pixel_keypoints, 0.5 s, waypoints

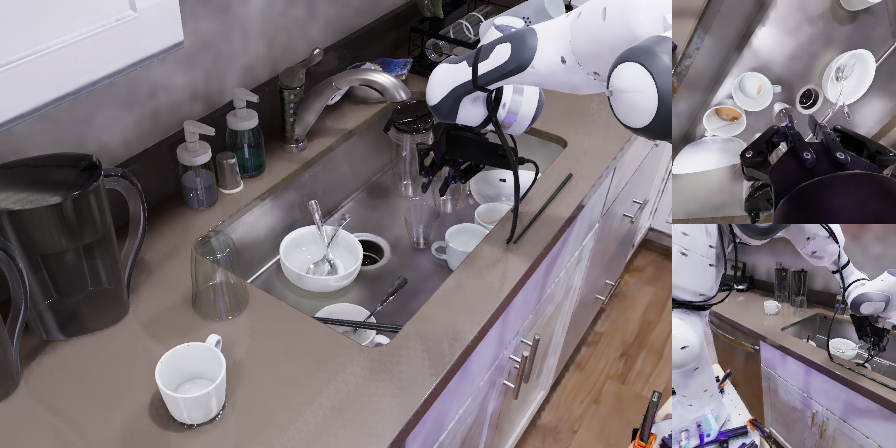R 189 -70 1347, -28 69 67, -96 -18 -22, 32. Camera 768, 0 -78 -62

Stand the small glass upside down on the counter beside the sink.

R621391562620468550592460558
